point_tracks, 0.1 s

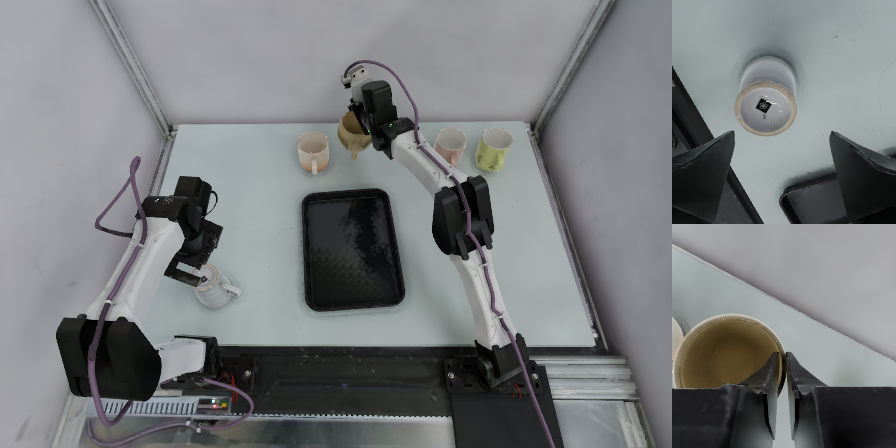R 88 -288 1082, -16 -53 83, 88 -47 -13, 7. L -293 85 896, -32 35 88, 27 -86 44, 85. Camera 947, -2 -52 -86
0: (380.5, 131.1, 0.982)
1: (364.6, 118.0, 1.083)
2: (373.6, 113.0, 1.080)
10: (204.4, 245.8, 0.791)
11: (212.2, 241.6, 0.919)
12: (192.3, 284.6, 0.873)

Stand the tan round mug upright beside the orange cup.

0: (379.6, 138.7, 1.007)
1: (366.8, 127.2, 1.112)
2: (373.2, 123.5, 1.109)
10: (203.8, 251.2, 0.793)
11: (210.5, 250.0, 0.921)
12: (189.3, 292.4, 0.868)
